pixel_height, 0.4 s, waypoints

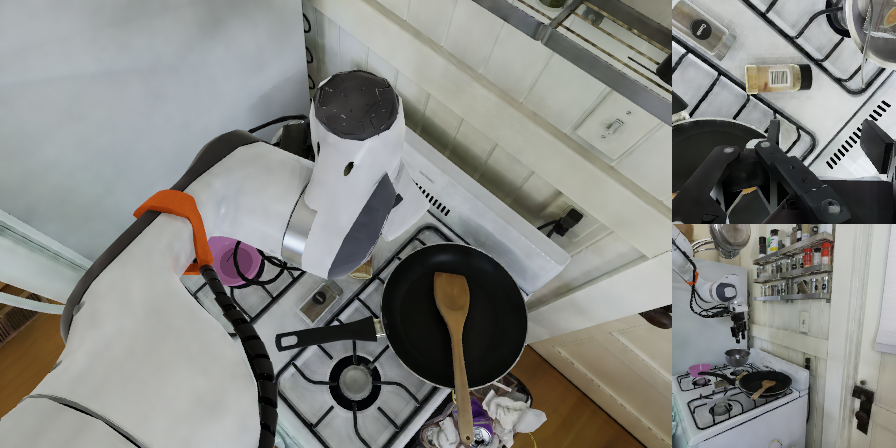R 34 634 278, 6 99 16, 10 -16 98, 61. Camera 902, -1 93 37, 100 1 0

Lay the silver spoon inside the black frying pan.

R350168229499516487497
